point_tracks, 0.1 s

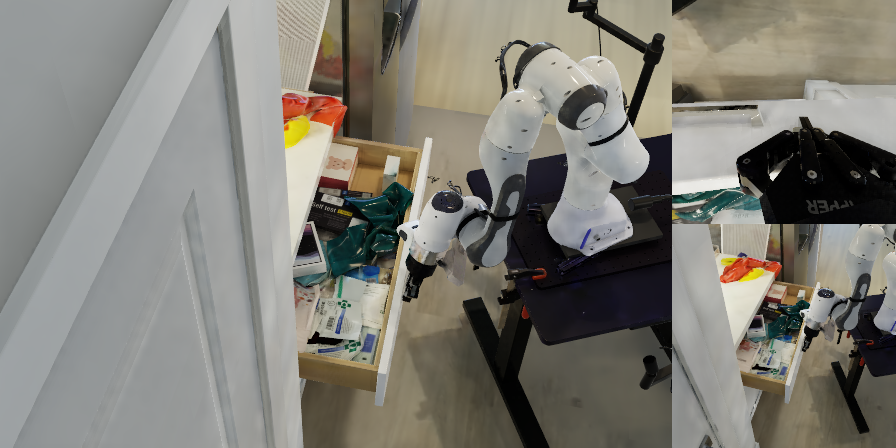R 180 184 2294, -21 69 70, -19 67 -72, 0. Camera 1762, 0 -63 -78
0: (420.6, 265.7, 2.210)
1: (408.0, 294.0, 2.301)
2: (407.0, 299.8, 2.286)

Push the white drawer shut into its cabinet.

0: (404.6, 264.2, 2.216)
1: (387.8, 290.8, 2.306)
2: (386.9, 296.6, 2.292)
